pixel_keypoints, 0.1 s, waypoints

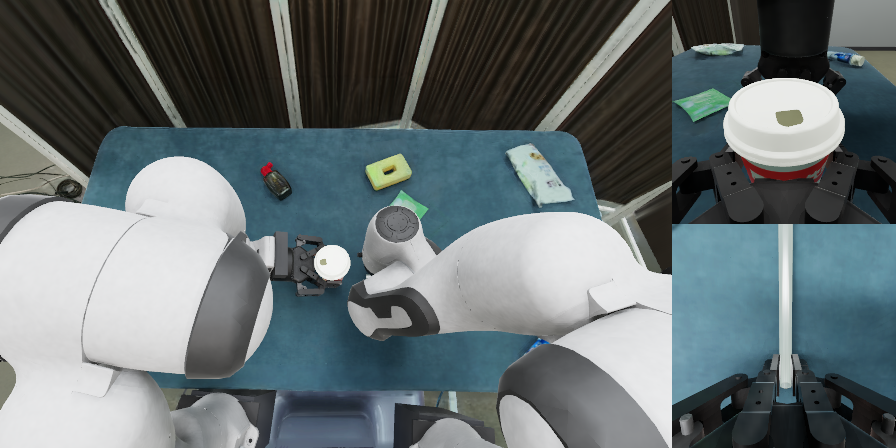R 96 124 874, 0 38 92, 4 92 -38, 10. L -1 99 832, 94 9 34, 5 92 -38, 66. Camera 877, 1 -38 -92

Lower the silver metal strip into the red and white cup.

R546551473540567474540579478 L449559500500593498499536501
